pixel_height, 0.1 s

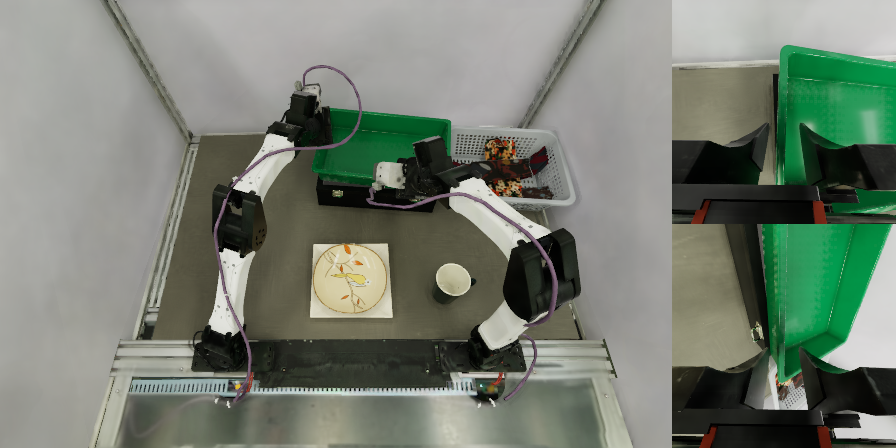R 187 787 566, -23 76 60, 11 -60 80, 45. L -70 800 746, 24 60 76, 97 -22 -13, 45. Camera 958, -3 87 49, 100 4 0

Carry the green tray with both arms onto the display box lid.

R417180165501500500503 L318141147495497509503
